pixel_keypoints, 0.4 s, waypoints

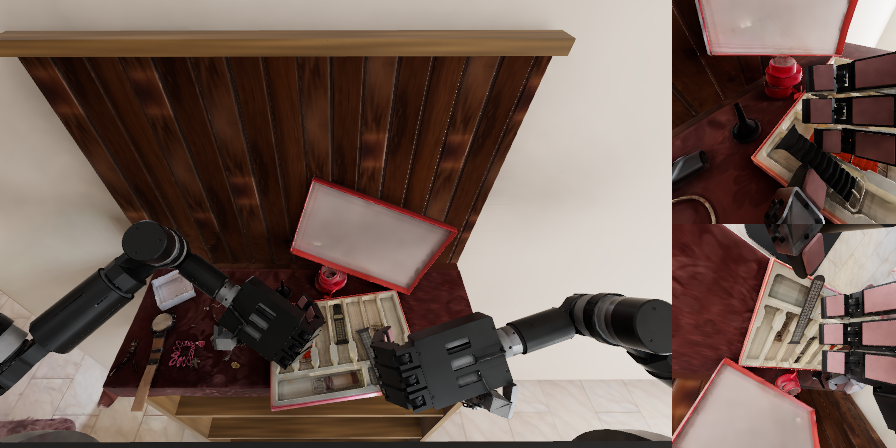R 148 282 610, -33 91 26, -86 -40 32, 48, tips -26 91 161, -29 139 166, -35 162 144, -32 181 117. L -112 241 744, 1 88 48, -98 11 -18, 21, tips -21 -100 154, -30 -129 147, -41 -137 114, -40 -155 88. Base. Camera 741, 0 -69 -73

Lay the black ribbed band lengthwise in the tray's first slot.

R603643500593734501562707498t500500500i500500500m500500500 L447592485444655487459651487t501500501i500499501m500499500r500500500 B500500500
